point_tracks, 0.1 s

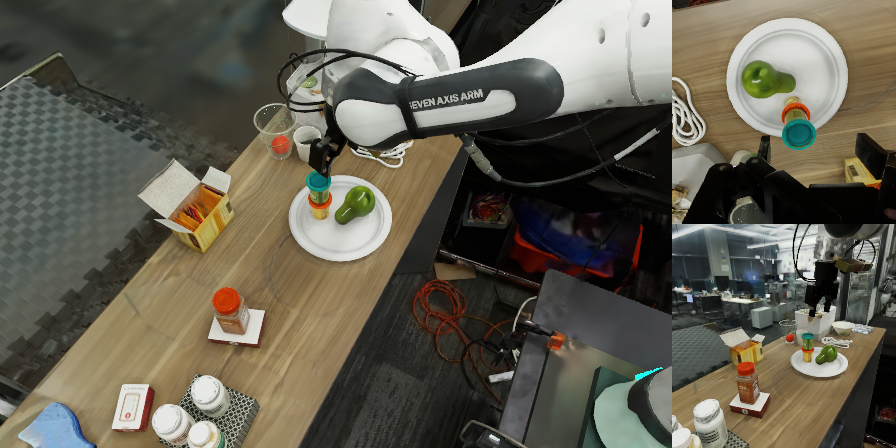R 5 -114 849, -9 49 87, -62 65 -43, 74. Camera 851, 0 -56 -83
0: (346.4, 114.0, 0.745)
1: (354.8, 145.0, 0.870)
2: (322.1, 176.1, 0.829)

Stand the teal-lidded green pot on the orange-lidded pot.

done
